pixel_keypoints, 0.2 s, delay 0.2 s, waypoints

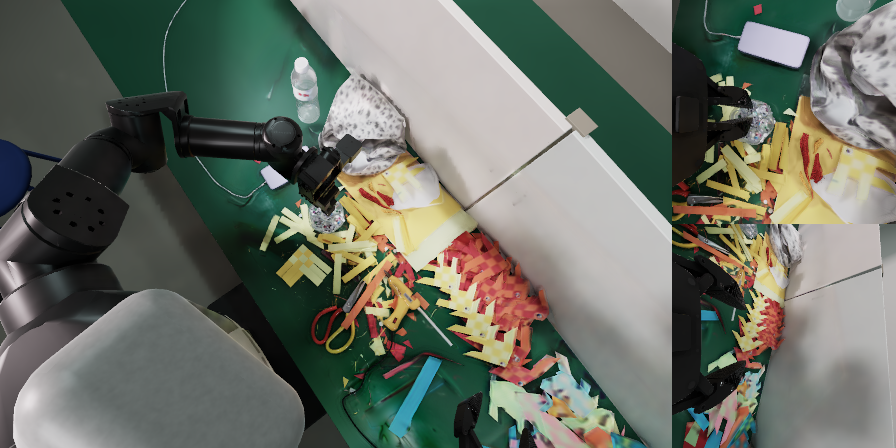R 306 335 638, 50 -48 72, 78 60 -14, 92. L -40 -44 941, 0 24 97, 78 61 -15, 16. Camera 940, 0 -24 -97

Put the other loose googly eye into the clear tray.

L475455488482481491473472489
